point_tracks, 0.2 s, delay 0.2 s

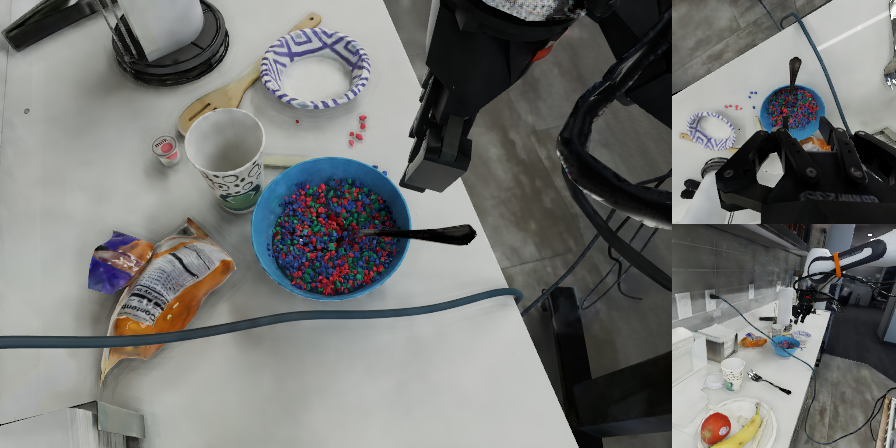R 68 -56 389, -13 43 89, -23 87 -45, 47. Camera 539, 1 -46 -89
0: (478.7, 39.6, 0.281)
1: (426.1, 122.3, 0.404)
2: (413.5, 189.1, 0.374)

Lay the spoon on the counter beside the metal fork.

0: (502.0, 61.9, 0.291)
1: (437.2, 134.1, 0.413)
2: (425.3, 199.4, 0.384)
